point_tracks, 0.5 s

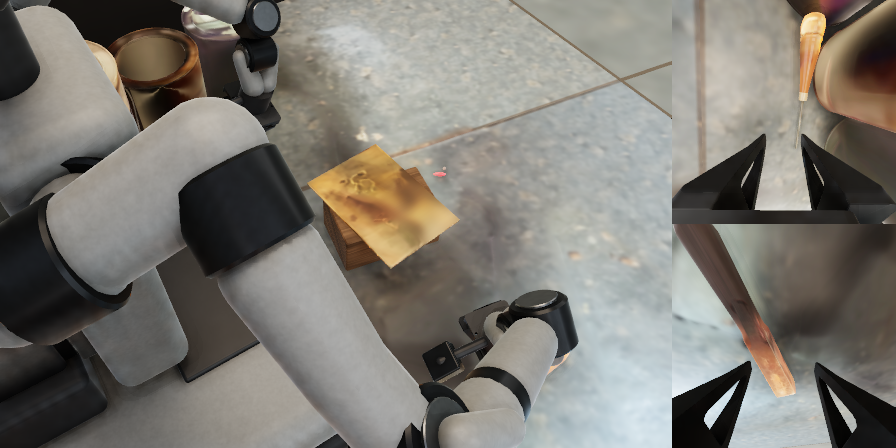R 231 203 934, 7 53 85, -34 -78 52, 74. L -178 -177 1207, -32 45 83, -53 -81 23, 42. Camera 947, -1 -60 -80
0: (505.5, 330.7, 0.832)
1: (508.3, 391.3, 0.909)
2: (478.3, 334.3, 0.958)
10: (256.4, 91.4, 1.107)
11: (234.3, 118.1, 1.214)
12: (250.7, 143.6, 1.199)

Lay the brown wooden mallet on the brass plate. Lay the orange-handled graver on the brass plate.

0: (517.8, 336.3, 0.830)
1: (527.3, 393.6, 0.909)
2: (486.9, 340.4, 0.956)
10: (243.9, 96.3, 1.120)
11: (222.3, 121.7, 1.227)
12: (237.7, 147.4, 1.212)
